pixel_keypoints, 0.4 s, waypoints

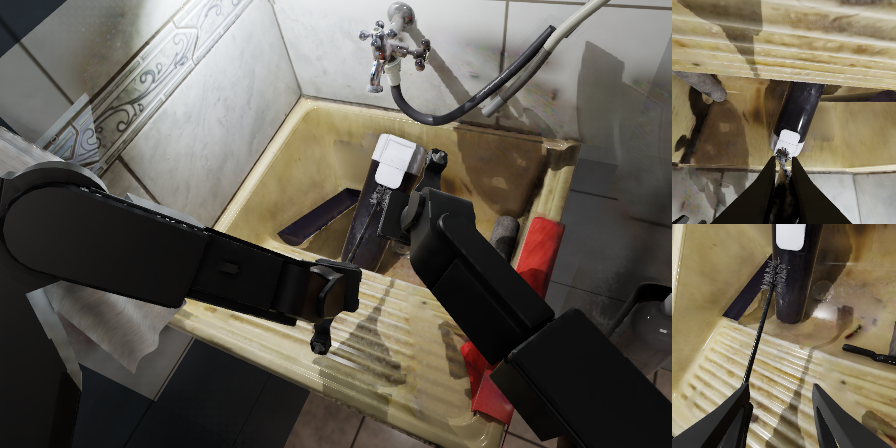R 105 5 750, -15 9 99, 95 29 11, 47. L 17 85 795, 36 -10 93, -93 -13 35, 12. Camera 986, -21 -56 -80

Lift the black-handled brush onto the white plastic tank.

R552470631519482612549507605 L482599500504574498516577503
